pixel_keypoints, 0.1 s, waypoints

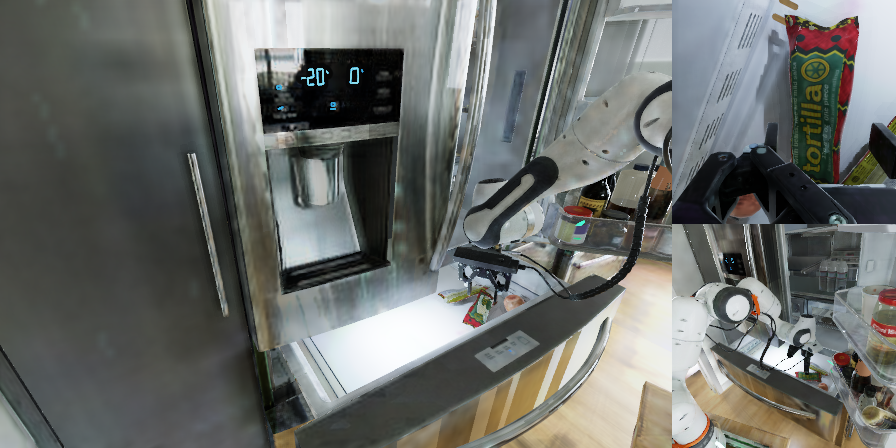R 427 208 952, 9 93 36, -80 -15 58, 68. Camera 747, -2 -90 -43

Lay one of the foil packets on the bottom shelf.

R646570518658629520630616514
